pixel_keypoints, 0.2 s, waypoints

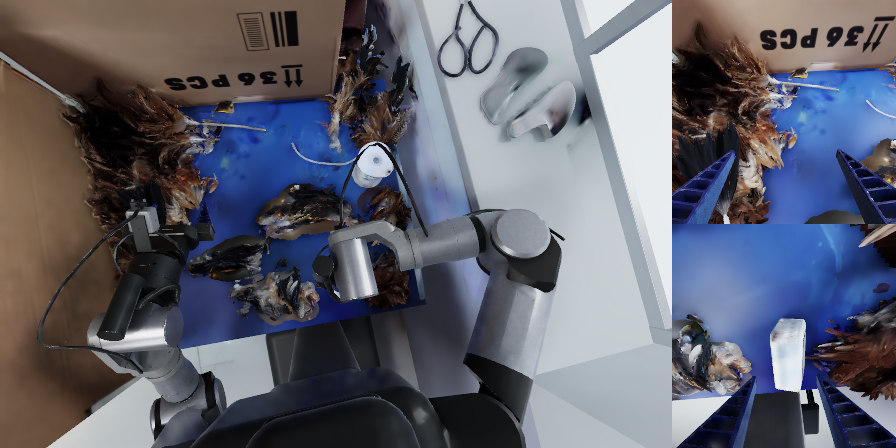R 12 148 838, -8 22 97, 99 -6 9, 62. L -339 -38 707, -7 -77 63, 100 -4 6, 103. Camera 919, 8 -9 -99

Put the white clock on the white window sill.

R509586517491591516519587515 L330542500373472500315475500
